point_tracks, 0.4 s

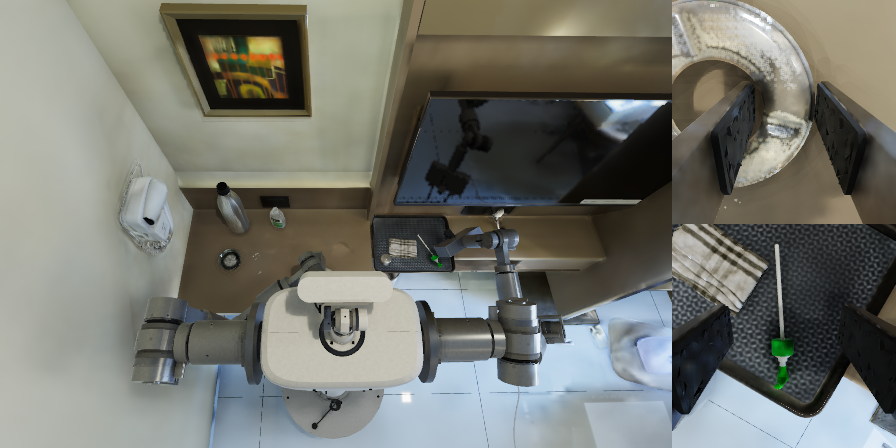R 435 79 1518, -24 8 97, 86 -45 25, 60. L -47 252 1471, 16 44 88, 1 89 -45, 32. Camera 1461, 2 -45 -89
0: (457.1, 242.1, 1.402)
1: (433.3, 247.5, 1.508)
2: (448.6, 238.6, 1.528)
10: (318.4, 277.4, 1.365)
11: (324.4, 293.2, 1.459)
12: (324.4, 280.5, 1.483)

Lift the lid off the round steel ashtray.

0: (457.7, 242.5, 1.404)
1: (434.0, 248.6, 1.510)
2: (449.2, 239.6, 1.530)
10: (318.4, 278.7, 1.375)
11: (324.3, 296.7, 1.465)
12: (324.2, 279.5, 1.497)
